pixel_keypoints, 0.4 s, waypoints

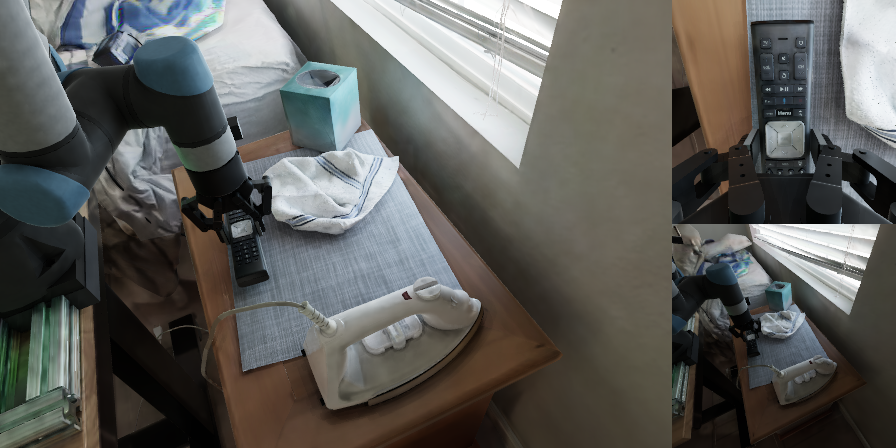R -152 10 696, 12 67 73, 96 -27 9, 44. Camera 554, -12 -66 -74

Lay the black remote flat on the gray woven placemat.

R385436517400520518415514513
